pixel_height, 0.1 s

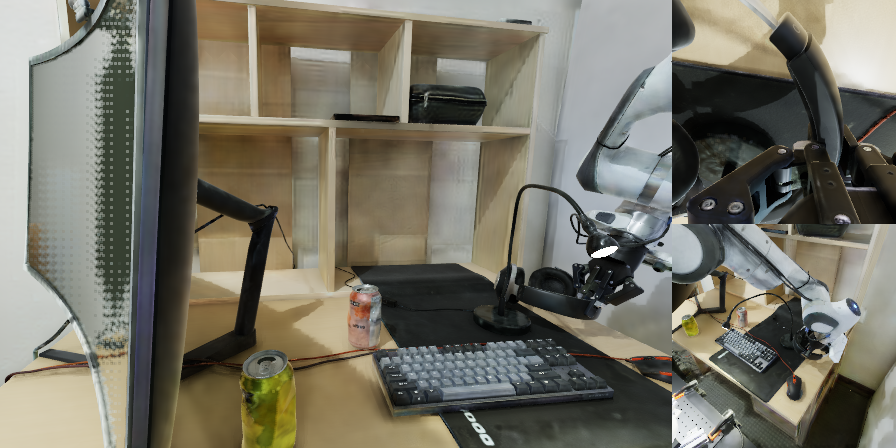R 537 279 654, -44 90 -5, 24 7 -97, 16. Camera 351, 0 15 99, 100 -1 0

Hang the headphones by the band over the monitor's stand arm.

R610274153501501501484
